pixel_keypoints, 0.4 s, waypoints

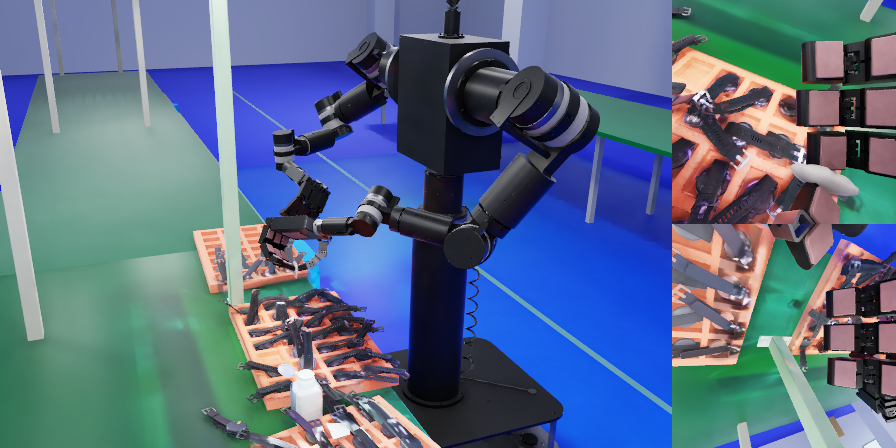R -108 -5 2178, 53 84 -11, -41 14 -90, 45, tips -26 92 160, -31 136 163, -36 158 141, -33 178 115. L -134 132 1961, 2 59 80, 99 -15 8, 8, tips -18 -99 157, -31 -109 131, -40 -124 103, -38 -141 78. Camera 945, 0 -94 -34

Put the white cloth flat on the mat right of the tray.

R447451500470495498463500502t500500500m500501501 L460532558471563555464565557t500500500i500500500m500500500r500500500
